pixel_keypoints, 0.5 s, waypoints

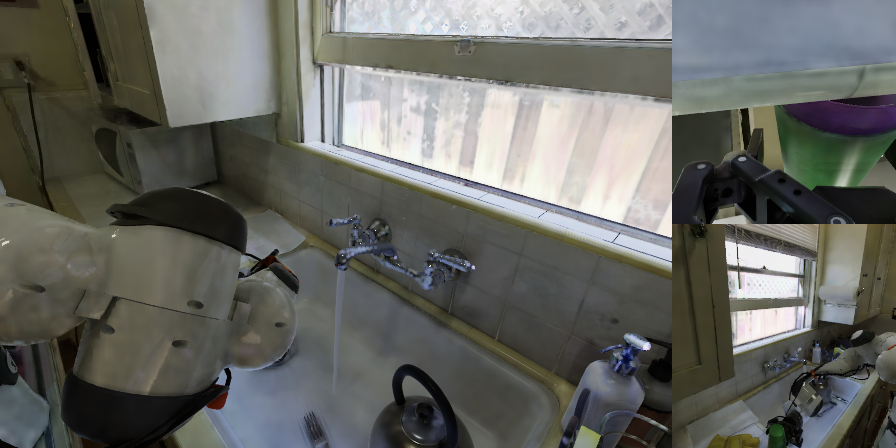R -382 80 872, -77 -53 36, -59 37 -72, 89. Camera 547, 1 -89 -47

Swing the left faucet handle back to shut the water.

R404576358402547418359550424
